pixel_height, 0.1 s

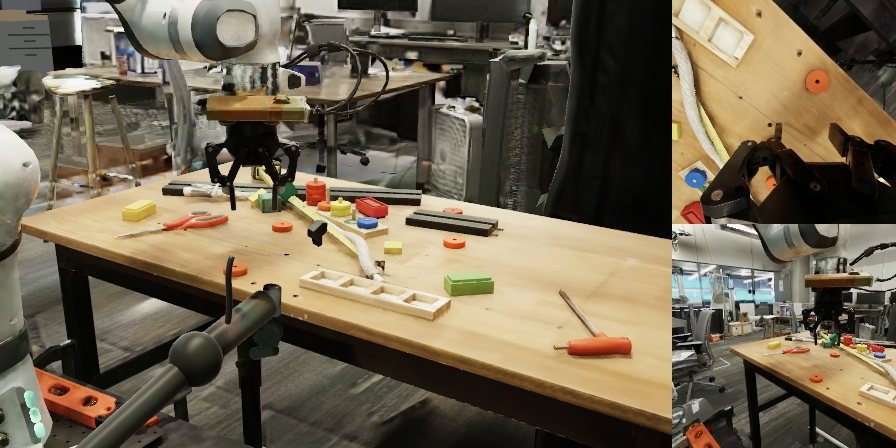R -124 344 1175, 0 100 -2, -100 0 -7, 54. Camera 437, 0 30 95, 100 0 0

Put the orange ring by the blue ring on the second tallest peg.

R239212093503510500499
